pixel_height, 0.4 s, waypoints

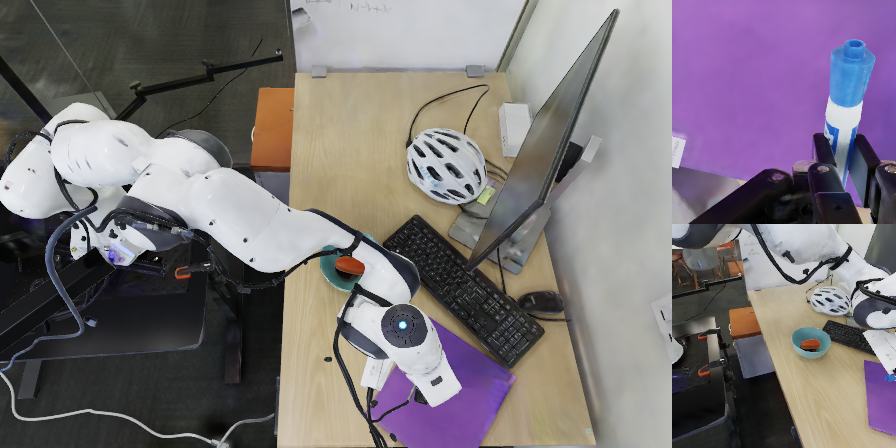R 213 983 123, 30 95 -11, 30 2 95, 16. Camera 1104, 0 89 45, 100 0 0

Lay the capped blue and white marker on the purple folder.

R434386047501504497485
